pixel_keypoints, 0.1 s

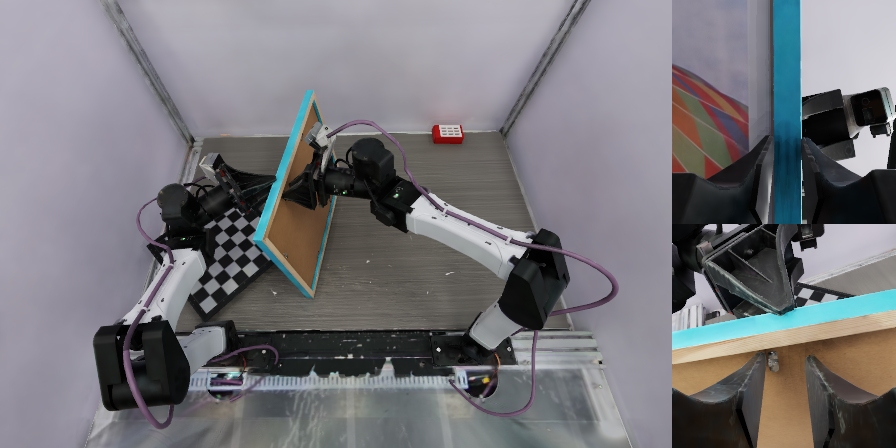R -98 -75 674, -97 -14 22, 25 -72 65, 30. L -139 -90 676, 80 -57 21, -15 -51 -84, 20. Camera 856, -2 -50 -87

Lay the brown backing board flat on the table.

R507461499449463503456443497 L387484500435434512438442488
